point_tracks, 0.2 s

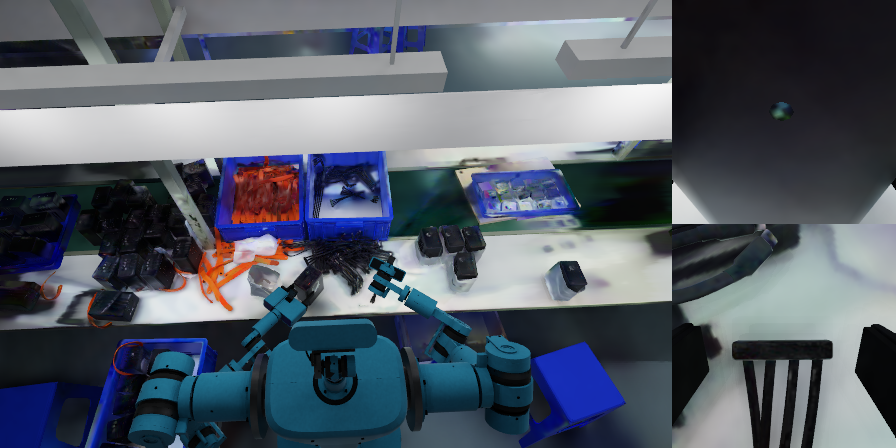R 218 191 1604, 13 10 99, 89 42 -16, 66. L -127 258 1493, 59 -48 64, 79 50 -35, 72. Camera 1470, -2 -56 -83
0: (387.2, 269.2, 1.485)
1: (377.8, 264.3, 1.611)
2: (396.3, 273.1, 1.597)
10: (283.5, 307.7, 1.416)
11: (312.9, 295.4, 1.477)
12: (295.3, 282.4, 1.510)

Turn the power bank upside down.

0: (387.3, 269.3, 1.488)
1: (377.9, 264.4, 1.614)
2: (396.5, 273.2, 1.600)
10: (283.3, 309.6, 1.424)
11: (312.8, 296.2, 1.480)
12: (295.2, 283.3, 1.513)
